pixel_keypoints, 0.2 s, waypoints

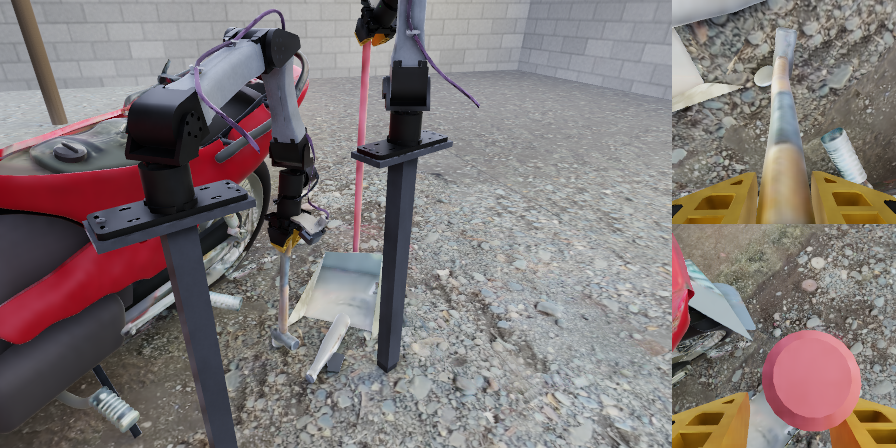R 88 -503 1112, -38 34 86, 86 -21 47, 36. L -123 55 996, -11 92 38, -54 26 -80, 22. Camera 853, 0 -88 -47

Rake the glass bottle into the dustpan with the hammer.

R553173501524225504539225500 L448473466448547472450541457
